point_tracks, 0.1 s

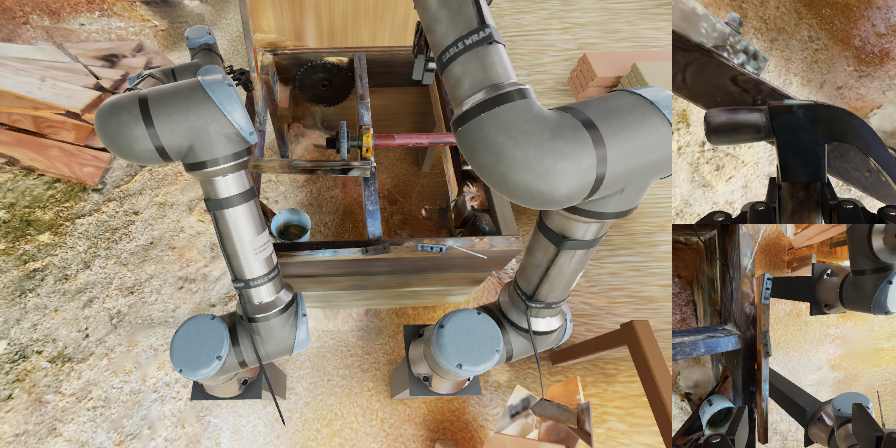R 167 -279 711, -8 88 47, 3 47 -88, 73. L -331 -313 1195, 5 52 85, 52 71 -47, 30. Camera 924, -2 -48 -88
0: (435.2, 7.9, 0.655)
1: (416.8, 76.7, 0.752)
2: (428.4, 82.8, 0.670)
10: (222.6, 97.6, 1.093)
11: (237.2, 132.3, 1.184)
12: (231.1, 123.2, 1.207)

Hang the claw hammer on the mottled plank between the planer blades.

0: (434.6, -1.2, 0.658)
1: (413.5, 70.7, 0.746)
2: (415.8, 68.7, 0.659)
10: (219.8, 89.9, 1.069)
11: (233.0, 123.0, 1.167)
12: (230.5, 119.3, 1.176)
